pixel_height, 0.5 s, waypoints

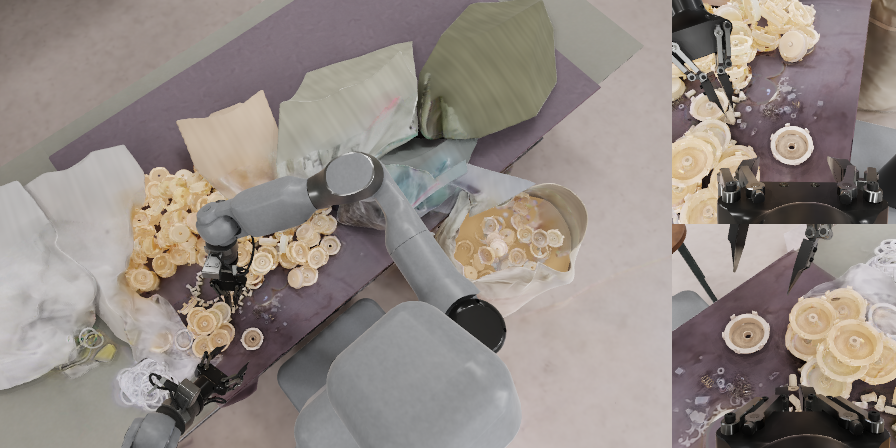R -282 1160 124, -3 84 -54, -100 0 7, 10. L -257 1124 -2, 35 77 54, 84 0 -55, 72. Camera 1201, 0 95 30, 100 0 0

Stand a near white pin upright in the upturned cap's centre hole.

R233307050504495504494 L236355077500500500501
